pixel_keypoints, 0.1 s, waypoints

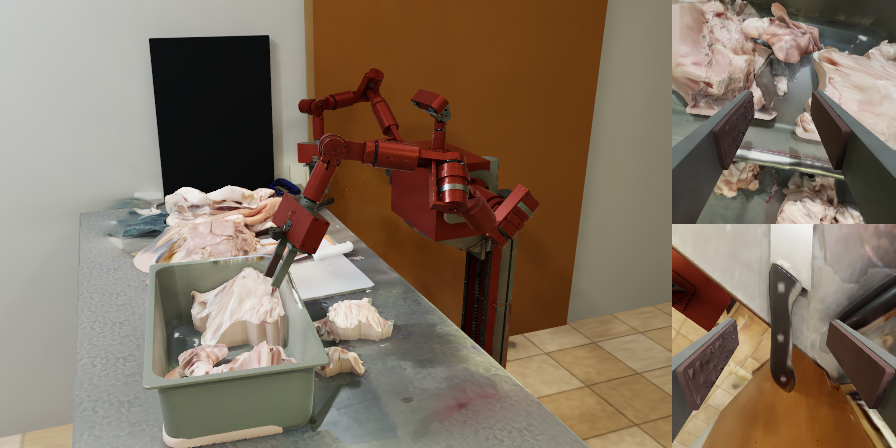R -61 -134 2416, 2 96 27, -86 -12 50, 64. L -134 113 1382, -43 89 15, -41 -35 84, 42. Camera 780, 0 -94 -34

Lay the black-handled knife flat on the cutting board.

R484425507493473508477470506 L461504500433570498442586502
